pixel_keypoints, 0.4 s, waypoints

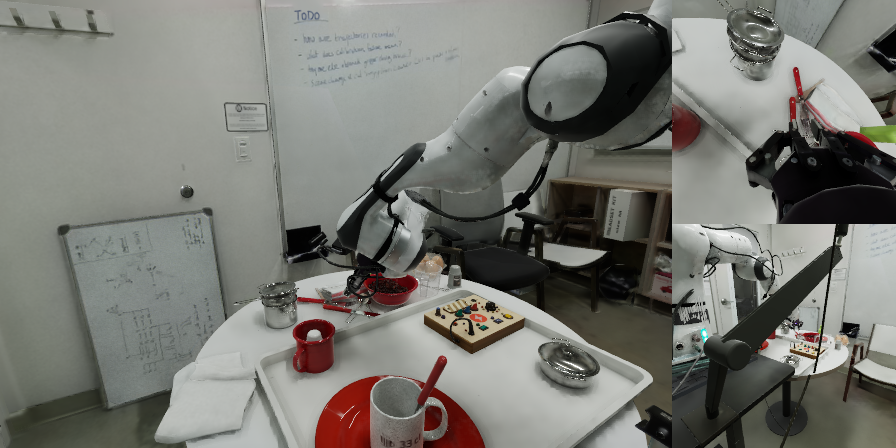R 38 178 894, -41 69 60, 37 -47 80, 26. Camera 480, -4 -97 -26

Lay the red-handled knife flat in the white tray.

R530585523509634516515614523
